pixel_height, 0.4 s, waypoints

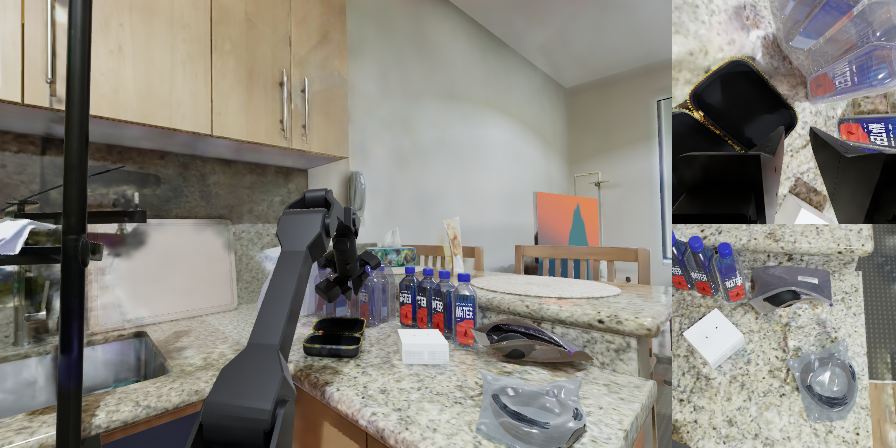R 40 173 883, 12 82 56, 75 -44 49, 23. Camera 294, 0 -2 100, 100 2 0

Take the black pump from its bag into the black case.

R403300116500501481501
